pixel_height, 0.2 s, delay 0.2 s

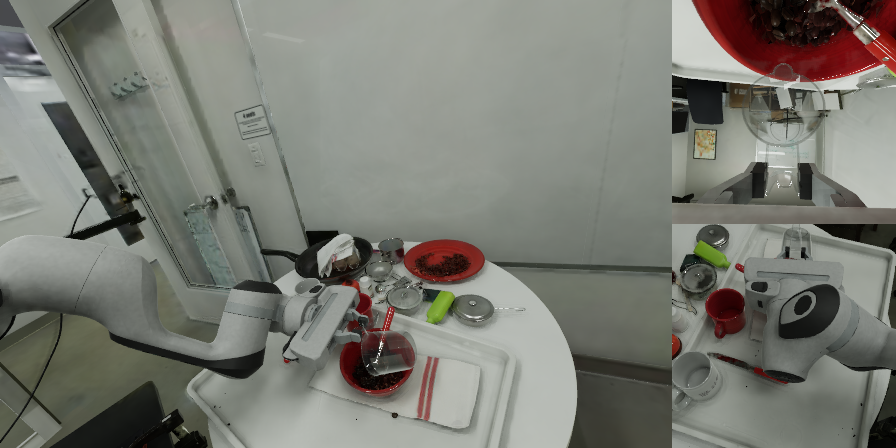R -43 396 406, 90 2 -43, 43 2 90, 25. Camera 568, -9 38 92, 97 22 0

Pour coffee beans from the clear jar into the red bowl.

R356317183497498489493
